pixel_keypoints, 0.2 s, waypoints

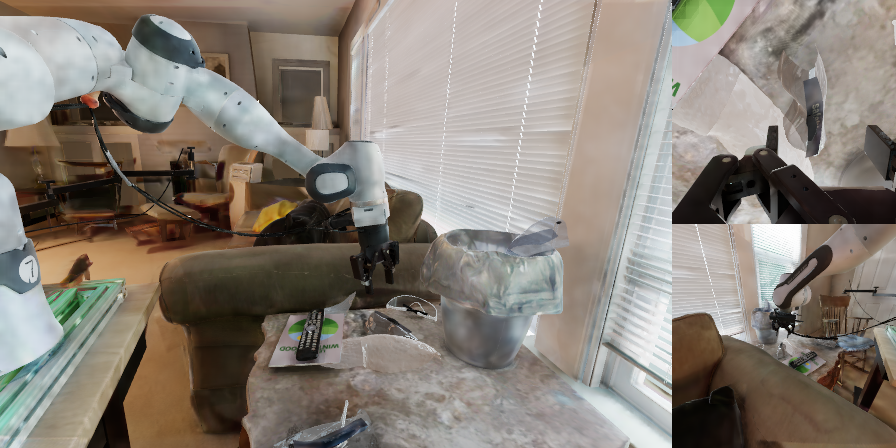R 107 151 798, 15 97 20, 77 -24 59, 66. Camera 483, 2 -97 -25

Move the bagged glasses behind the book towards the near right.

R539523498531604495558585499
